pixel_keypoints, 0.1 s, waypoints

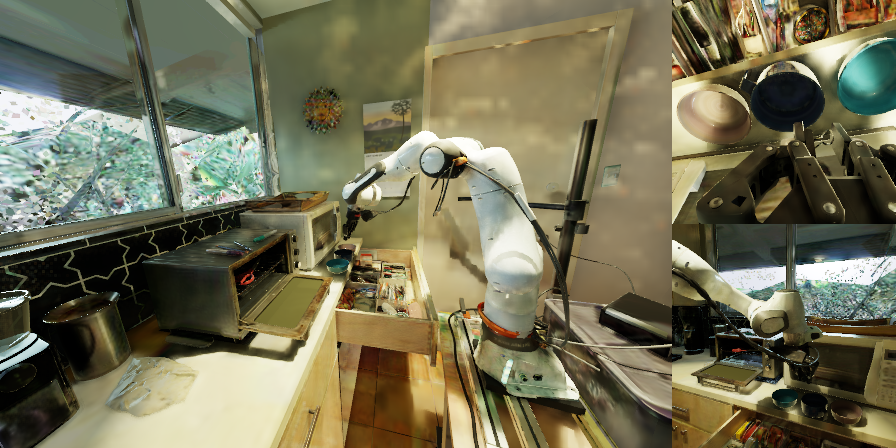R 59 71 1144, -23 89 39, -51 23 -83, 31. Camera 480, -5 -97 -23

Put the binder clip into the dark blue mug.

R516490524511520510510522532
